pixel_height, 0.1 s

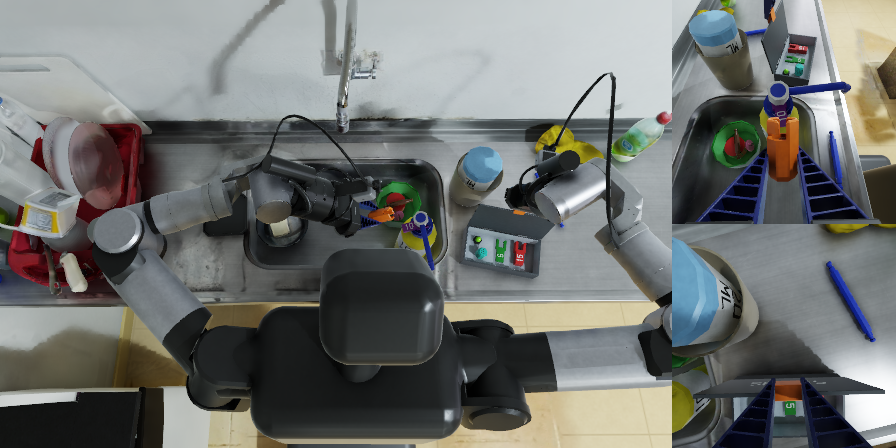R 434 957 381, 8 94 34, 98 0 -22, 26. L 91 914 339, 81 59 2, 3 0 -100, 28. Camera 1218, 0 94 33, 100 0 0

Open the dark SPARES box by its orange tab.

R521206260500500500516 L378216304500500500472
